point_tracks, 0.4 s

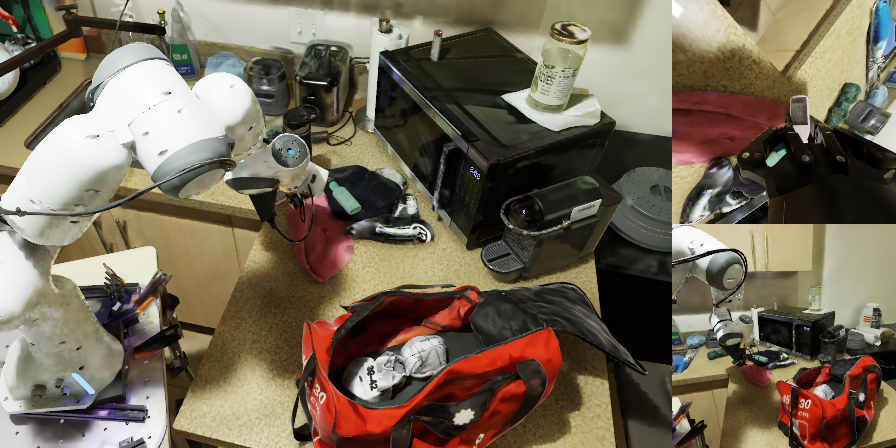R -125 -85 1396, -11 17 98, -45 -89 10, 33. Camera 1059, 0 -68 -73
0: (288.2, 178.8, 1.278)
1: (291.5, 199.9, 1.393)
2: (282.3, 181.6, 1.398)

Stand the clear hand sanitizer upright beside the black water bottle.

0: (270.2, 180.7, 1.296)
1: (275.6, 188.0, 1.416)
2: (270.0, 182.7, 1.415)
